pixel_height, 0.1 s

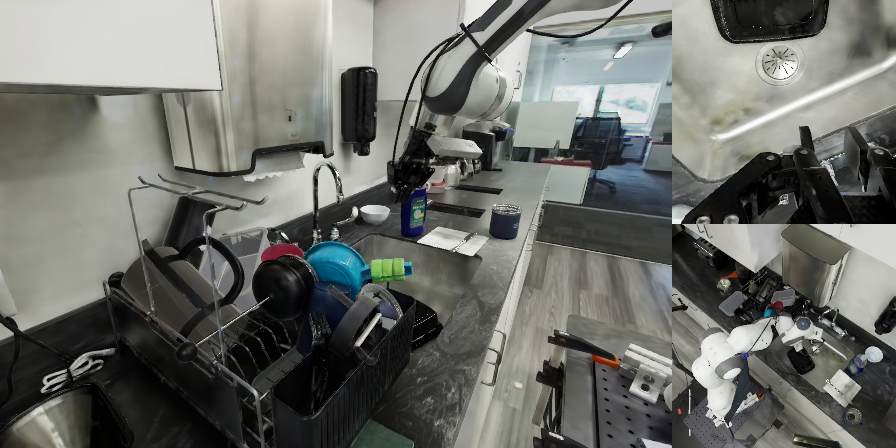R 153 210 769, -28 95 16, -84 -16 -52, 29. Camera 437, 0 34 94, 100 1 0

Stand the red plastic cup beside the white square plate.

R383192258511469501501
